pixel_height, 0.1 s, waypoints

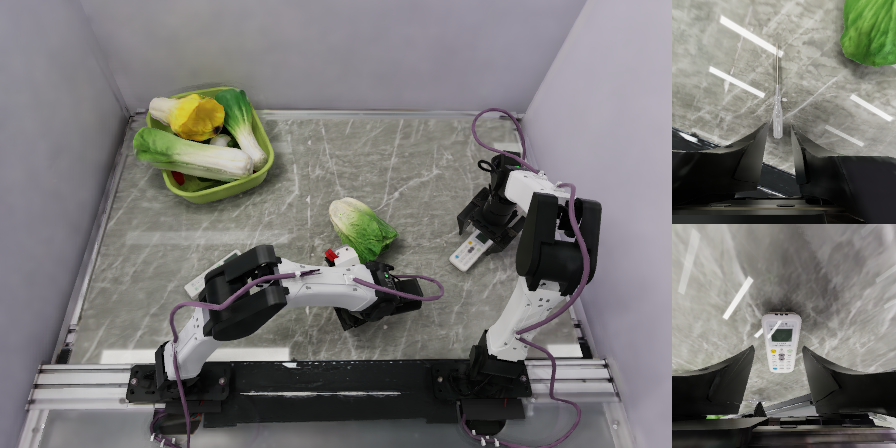R 371 935 525, 12 99 12, 71 0 -70, 78. L 57 938 340, -25 87 43, 88 2 48, 38. Camera 969, 2 86 51, 100 -3 0

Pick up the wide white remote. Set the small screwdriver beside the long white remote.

R476244019500499501499 L349313018500501500499
